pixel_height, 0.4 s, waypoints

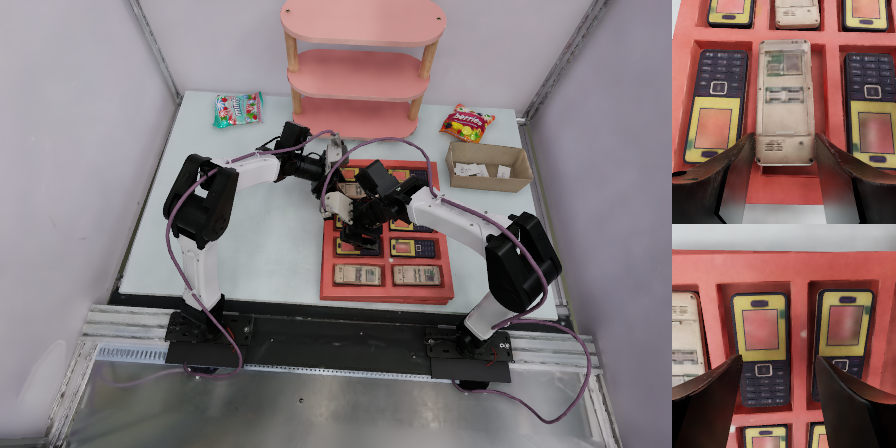R 65 855 430, -53 85 7, 3 -6 100, 60. L 31 860 573, 90 44 0, 1 -3 -100, 48. Camera 946, 1 88 47, 100 -2 0

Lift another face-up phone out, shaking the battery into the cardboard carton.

R357240083493499499499 L343188089499501499457
